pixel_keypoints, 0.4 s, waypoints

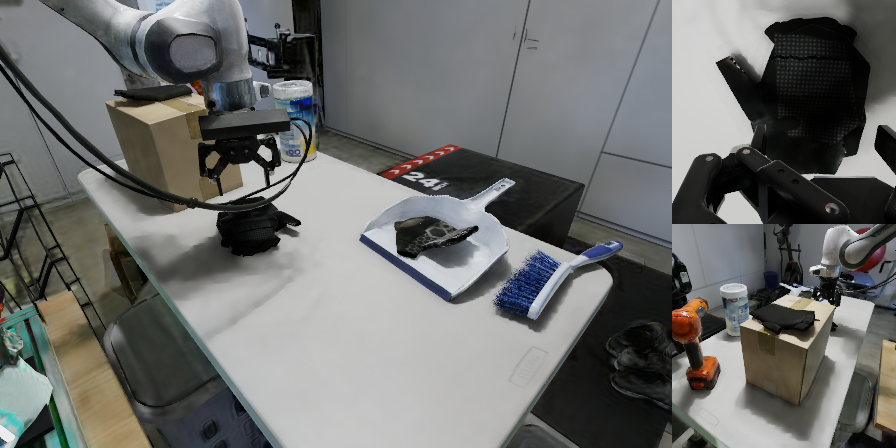R -182 -65 740, 2 85 52, -95 18 -27, 88. Camera 434, -3 -84 -54

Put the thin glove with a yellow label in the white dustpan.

R402371503436451503385464506
